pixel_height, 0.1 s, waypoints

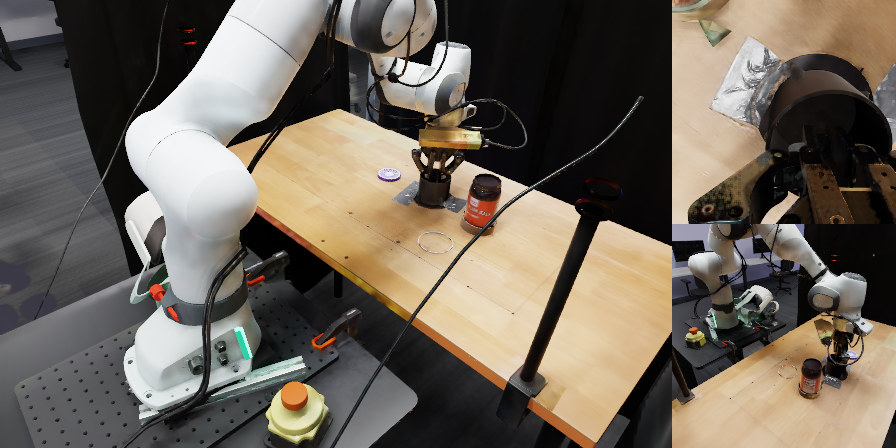R 253 629 1067, 0 100 1, -99 0 11, 19. Camera 674, 0 58 81, 100 0 0

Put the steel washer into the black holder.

R433182046499500500482
